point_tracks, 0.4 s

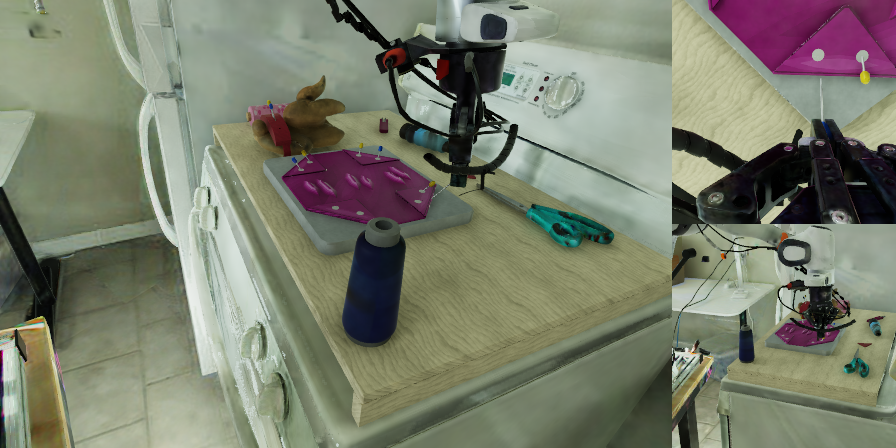R 168 -65 531, 5 88 47, 34 -46 82, 6. Camera 348, 5 -85 -53
0: (468.6, 84.8, 0.474)
1: (458.2, 180.3, 0.520)
2: (459.7, 173.5, 0.541)

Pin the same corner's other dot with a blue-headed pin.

0: (463.8, 84.4, 0.471)
1: (453.0, 179.2, 0.521)
2: (454.2, 173.7, 0.538)
